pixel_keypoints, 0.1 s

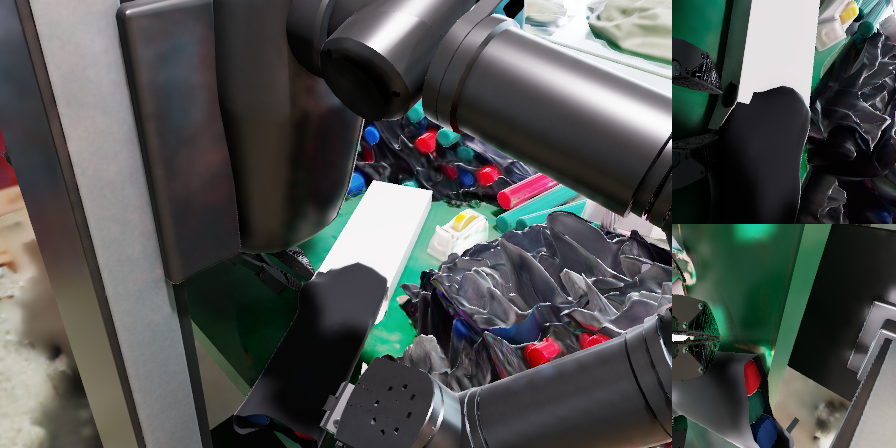R 14 258 844, -12 28 95, -87 -49 4, 0. L -47 100 1083, 80 56 19, -19 55 -82, 40. Camera 716, 0 -82 -57

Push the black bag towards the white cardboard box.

R525794500517799500504787500 L414527505468602505476570505
